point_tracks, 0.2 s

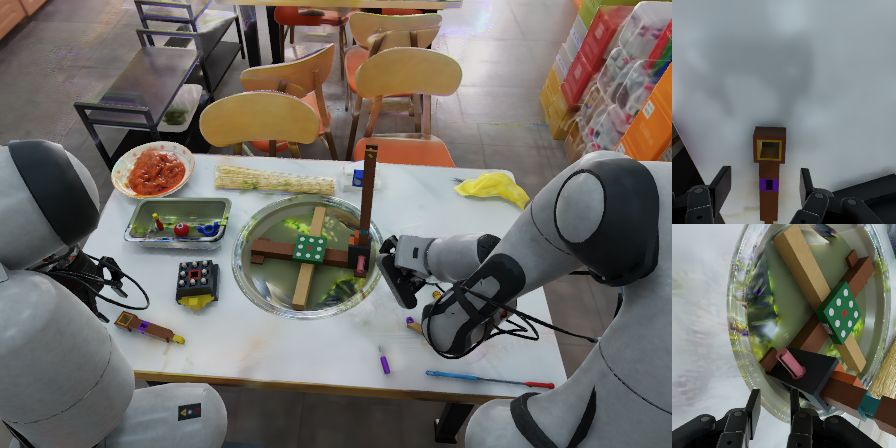R 115 98 1040, -43 14 89, -49 -87 -10, 28. L -495 185 979, 25 67 70, 33 -74 59, 62. Camera 952, 0 -63 -78
0: (414.3, 262.6, 0.933)
1: (389.5, 274.2, 1.042)
2: (379.7, 256.7, 1.038)
10: (78.6, 275.3, 0.895)
11: (125.2, 291.9, 1.003)
12: (101.9, 323.2, 0.954)

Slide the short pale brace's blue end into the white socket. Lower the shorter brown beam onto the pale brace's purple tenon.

0: (413.6, 264.7, 0.920)
1: (389.6, 278.5, 1.029)
2: (383.4, 258.6, 1.031)
10: (78.3, 275.6, 0.897)
11: (124.7, 292.3, 1.005)
12: (101.4, 323.6, 0.956)
